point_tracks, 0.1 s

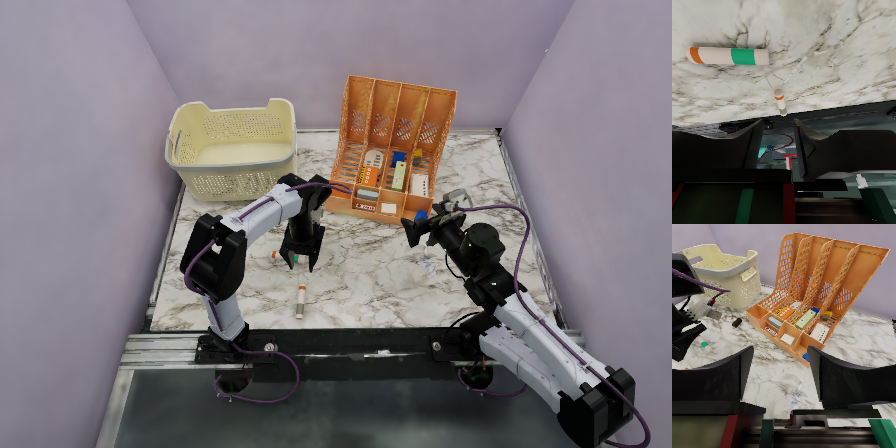R 208 -26 846, -44 -73 53, 90 -39 20, 85. L -90 108 919, 2 64 77, 99 11 -12, 49. Camera 944, 0 -50 -86
0: (450.3, 250.9, 0.782)
1: (402.1, 221.8, 0.836)
2: (438.3, 205.3, 0.857)
10: (297.5, 236.7, 0.828)
11: (314.8, 266.0, 0.915)
12: (289.7, 262.7, 0.924)

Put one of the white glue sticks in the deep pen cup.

0: (451.2, 251.0, 0.778)
1: (401.6, 222.7, 0.829)
2: (437.7, 205.4, 0.853)
10: (298.4, 236.8, 0.842)
11: (313.6, 269.9, 0.921)
12: (288.3, 268.0, 0.924)
